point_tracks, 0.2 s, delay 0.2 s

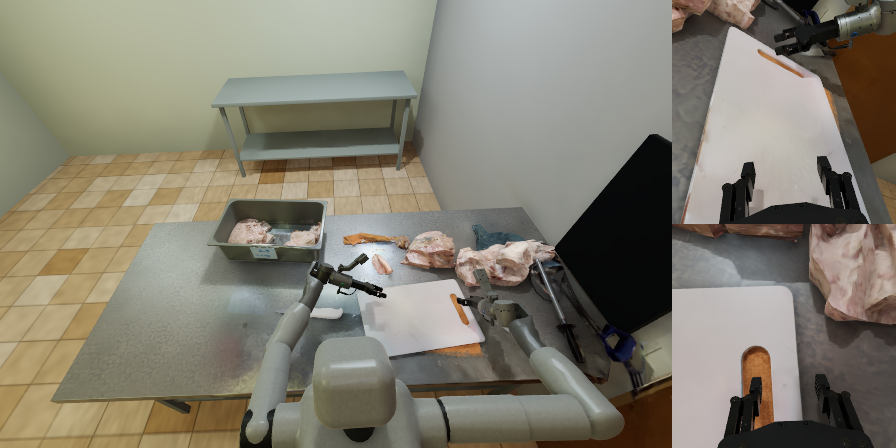R 547 315 1178, -5 8 100, 99 -12 6, 51. L 190 284 1160, 94 32 10, 6 13 -99, 61. Camera 1123, -3 -69 -72
0: (482.0, 304.9, 1.058)
1: (457.6, 299.9, 1.175)
2: (473.8, 297.7, 1.180)
10: (354.8, 283.9, 1.147)
11: (384.1, 296.1, 1.120)
12: (379.7, 288.9, 1.200)

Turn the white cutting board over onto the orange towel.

0: (481.2, 305.5, 1.062)
1: (457.1, 300.5, 1.180)
2: (473.0, 298.3, 1.184)
10: (354.7, 283.8, 1.148)
11: (383.9, 296.1, 1.122)
12: (379.5, 288.9, 1.200)
